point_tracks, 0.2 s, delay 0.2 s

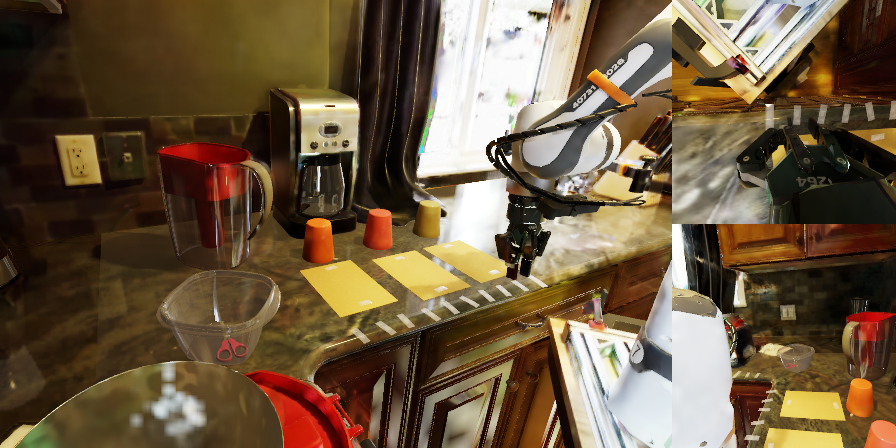R 390 103 820, -1 97 25, -91 10 -41, 32. Camera 416, 4 -93 -37
0: (525.8, 217.5, 0.790)
1: (527.0, 270.3, 0.831)
2: (509.7, 273.9, 0.809)

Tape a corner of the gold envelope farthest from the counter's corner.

0: (527.3, 221.7, 0.789)
1: (530.6, 274.4, 0.828)
2: (513.0, 278.5, 0.808)
